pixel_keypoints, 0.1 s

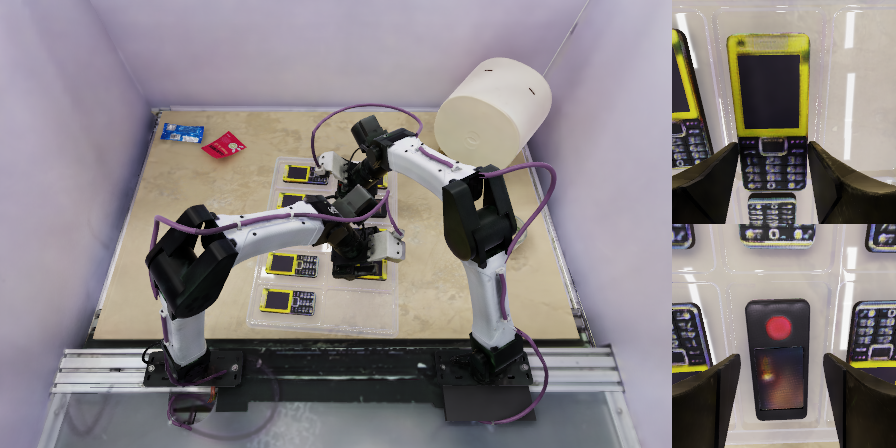R 48 -65 962, -48 37 80, 7 -89 45, 66. L 41 97 870, 44 47 77, -8 87 -49, 55. Camera 859, 1 -48 -88

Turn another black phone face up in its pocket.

R544431510516483509518445506 L494530512516582514518546506
